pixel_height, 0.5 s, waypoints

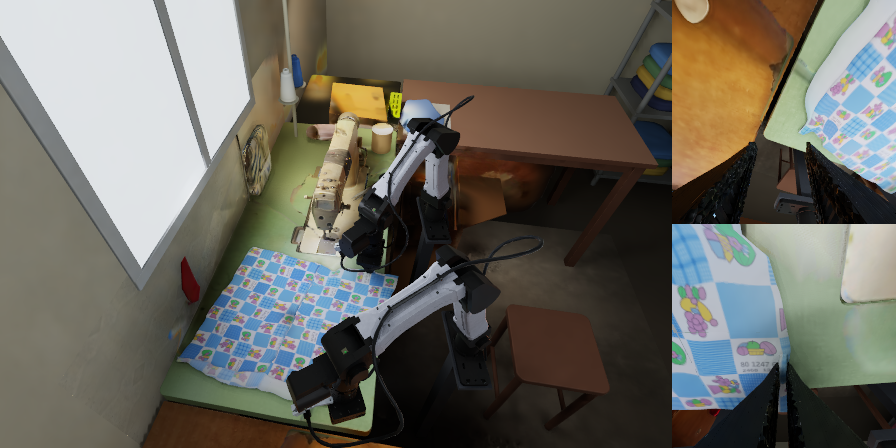R 100 937 694, 1 100 -2, 26 1 97, 9. L 11 843 279, -2 100 -1, -26 0 96, 53. Camera 964, 0 73 68, 100 0 0

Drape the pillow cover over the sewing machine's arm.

R371269027501499498491 L341404122500500500501
